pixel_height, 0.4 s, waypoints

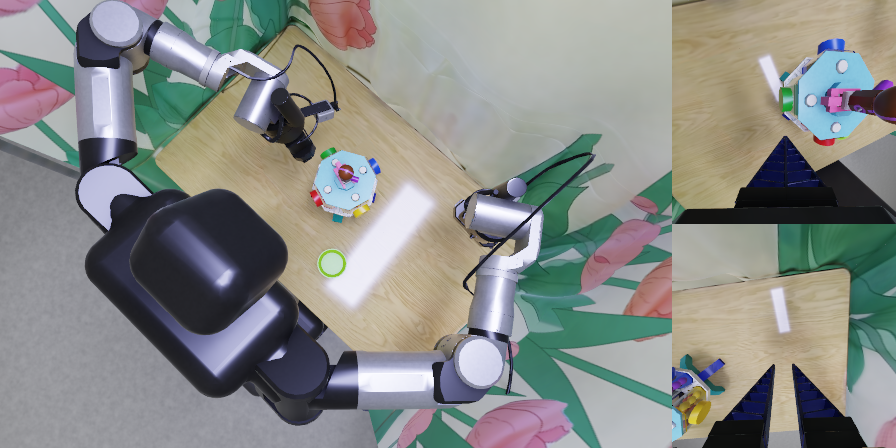R 324 1049 126, 11 99 11, 67 1 -74, 27. L -68 1058 315, 29 95 -9, 47 -23 -85, 0. Camera 1235, 0 99 13, 100 0 0

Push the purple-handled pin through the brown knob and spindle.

R473230183501494498501 L308154177500500500500
